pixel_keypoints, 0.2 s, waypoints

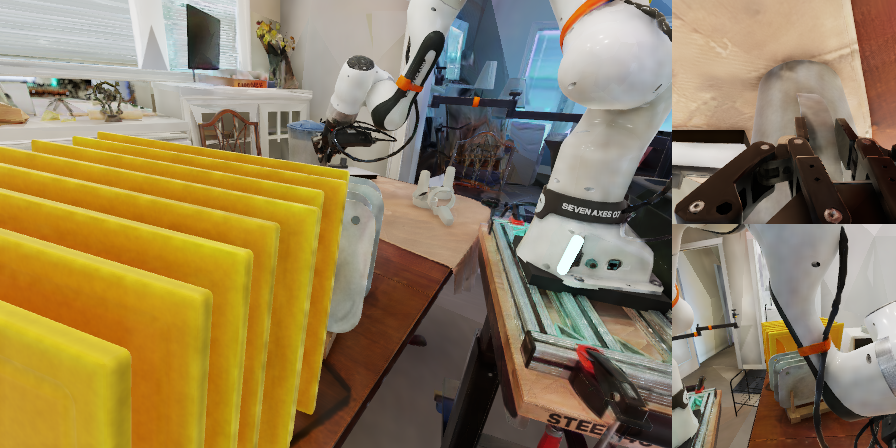R -37 -220 1090, -29 55 78, -90 11 -41, 26. Camera 420, 7 -91 -41

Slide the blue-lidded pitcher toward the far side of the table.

R485363488483405487478405500
